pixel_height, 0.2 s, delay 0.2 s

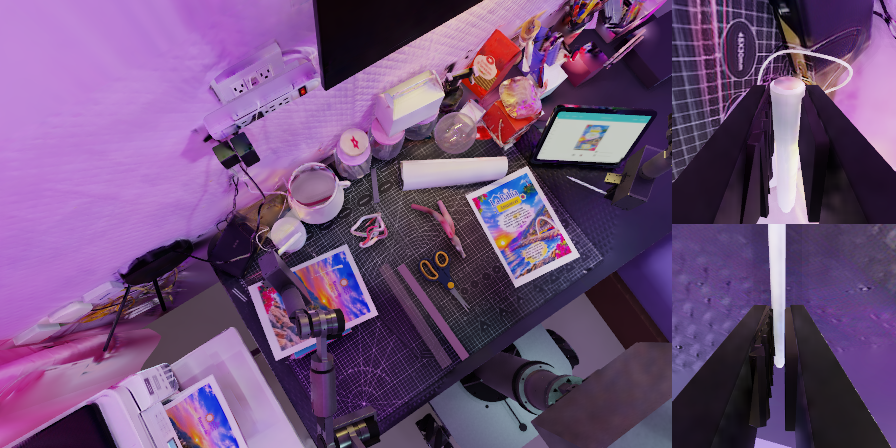R 770 1101 296, 14 99 -7, 44 0 90, 6. L -172 1061 114, -32 76 56, -49 -64 59, 12. Camera 1151, -1 98 19, 100 1 0

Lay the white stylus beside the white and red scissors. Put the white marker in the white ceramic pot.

R588192084504503520494 L281248146490520522494
